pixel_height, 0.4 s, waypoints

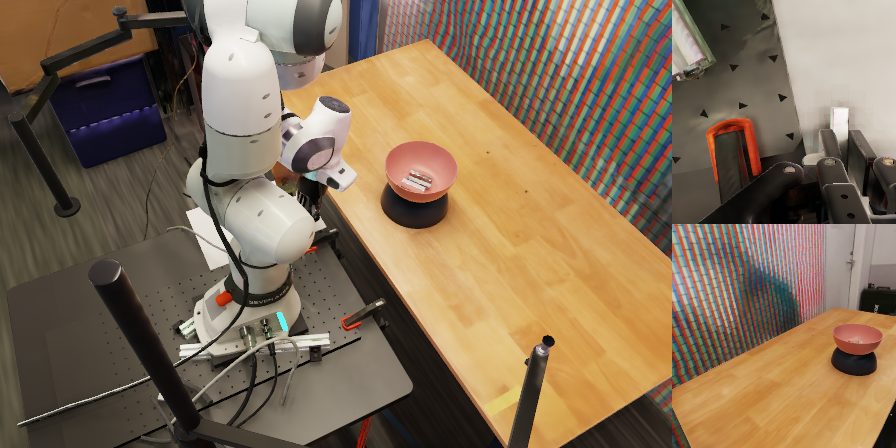R -78 1080 853, -23 96 -14, -24 8 97, 9. Camera 1079, 0 79 62, 100 0 0

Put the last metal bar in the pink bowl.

R303207058499500500492
